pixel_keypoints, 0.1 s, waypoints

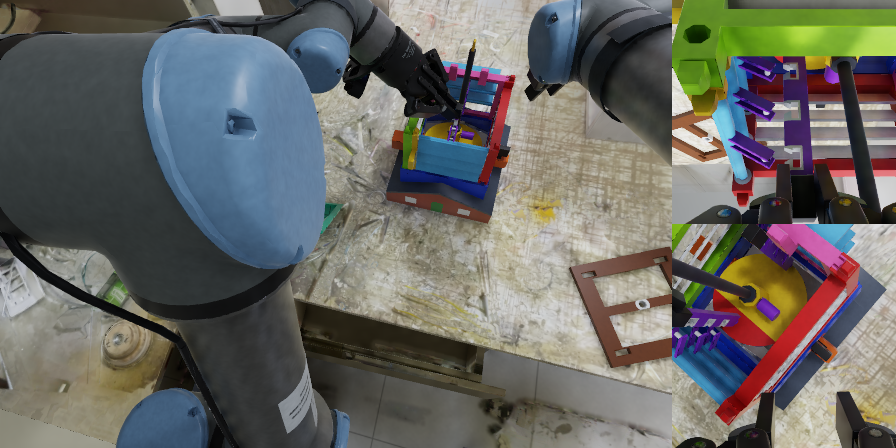R 322 -210 685, -16 29 94, 92 -29 24, 33. L 196 -197 755, 75 44 48, 30 -89 35, 14. Camera 885, -13 -40 -91

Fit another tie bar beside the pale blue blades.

R760221500692305501718295500 L566268497615324494612339500
